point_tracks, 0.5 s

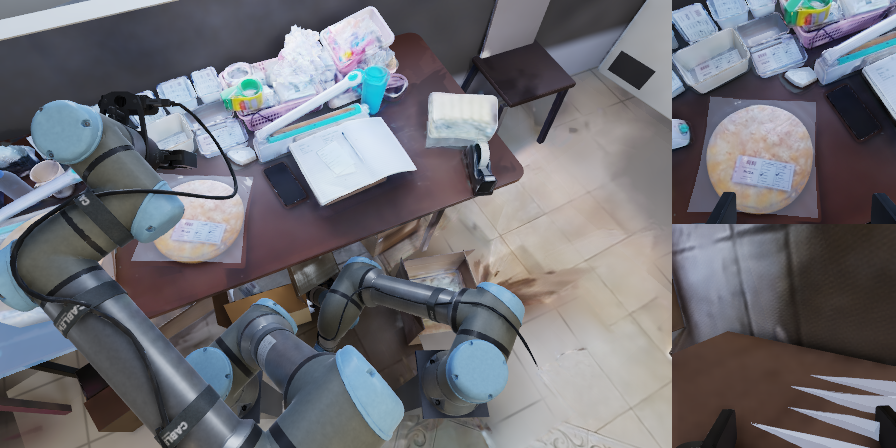R -143 289 1761, -38 -1 93, 27 96 12, 87. L -337 -119 778, -3 -4 100, 100 -2 3, 87. Camera 1074, 0 -47 -88
0: (313.1, 292.7, 1.650)
1: (301.1, 276.9, 1.755)
2: (307.7, 299.2, 1.767)
10: (138.0, 156.4, 0.658)
11: (194.1, 164.1, 0.779)
12: (139.7, 164.8, 0.776)

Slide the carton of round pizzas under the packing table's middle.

0: (313.1, 292.0, 1.651)
1: (301.0, 276.3, 1.755)
2: (307.5, 298.6, 1.768)
10: (137.9, 156.5, 0.658)
11: (194.0, 164.1, 0.779)
12: (139.6, 164.8, 0.776)
